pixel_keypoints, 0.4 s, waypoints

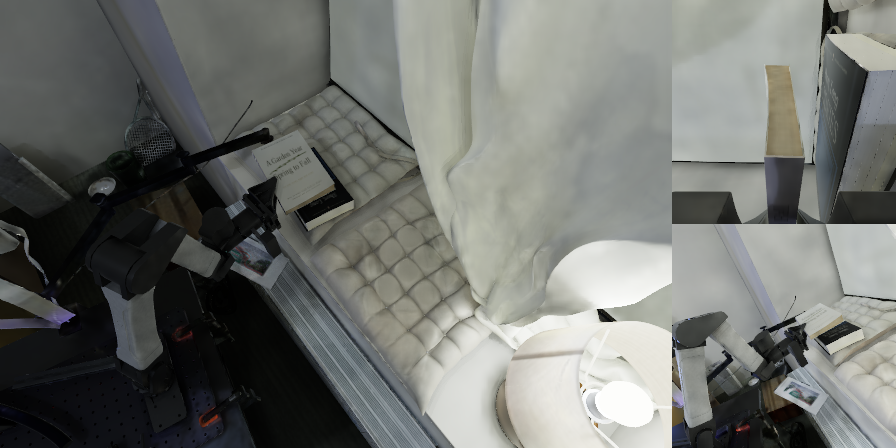R -158 -102 906, 73 -62 29, 3 46 89, 20. Camera 891, 0 -50 -87

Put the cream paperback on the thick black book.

R401495519438441510442468543
